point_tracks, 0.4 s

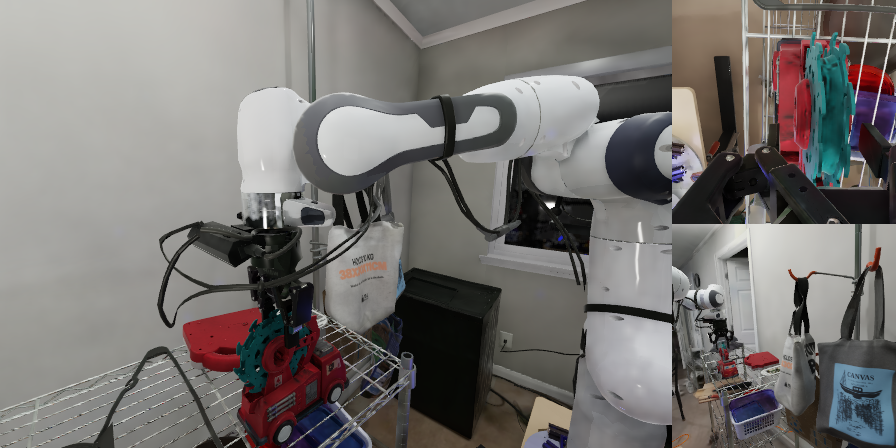R -87 168 417, 1 99 16, -70 -11 70, 60. Camera 385, 0 -99 -17
0: (276.2, 257.7, 0.398)
1: (295.3, 343.6, 0.389)
2: (266.3, 323.1, 0.445)

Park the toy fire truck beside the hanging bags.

0: (278.8, 266.8, 0.403)
1: (295.4, 352.0, 0.395)
2: (266.8, 329.7, 0.451)
